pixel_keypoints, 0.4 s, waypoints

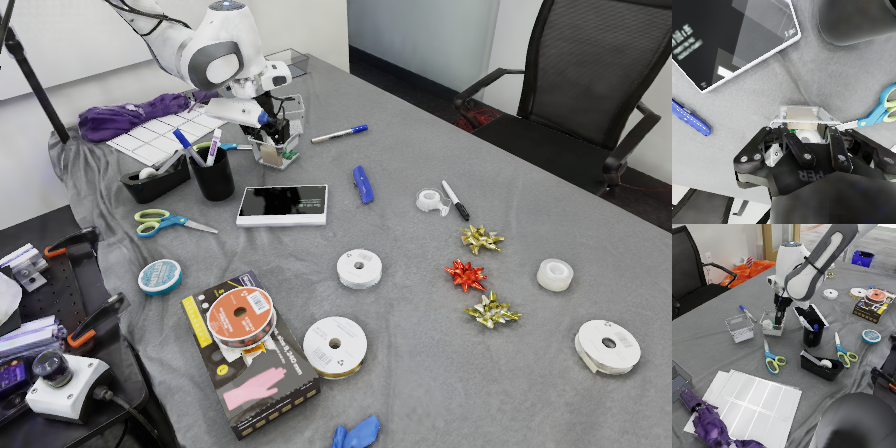R -162 -187 1059, 12 65 75, -88 -28 39, 54. Camera 611, -6 -74 -67

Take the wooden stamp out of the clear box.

R424327502441390510430386495
